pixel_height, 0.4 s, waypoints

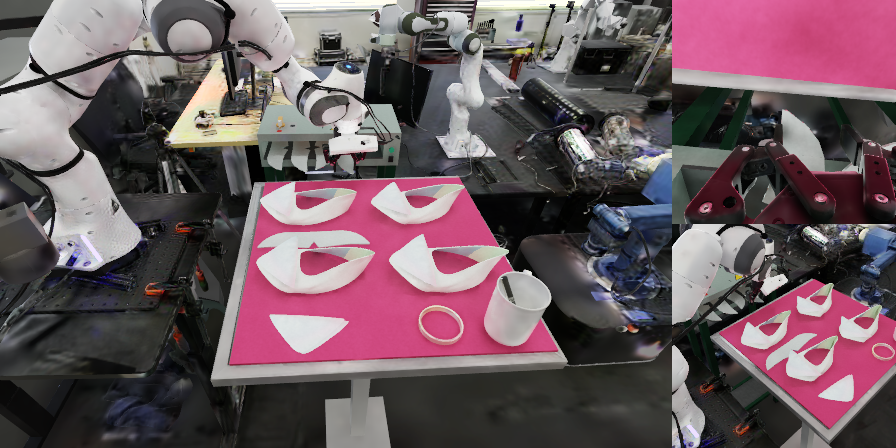R 24 605 1041, -2 97 24, -99 2 -14, 60. Camera 632, 0 63 78, 100 0 0

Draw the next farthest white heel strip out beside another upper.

R347168018502497498460
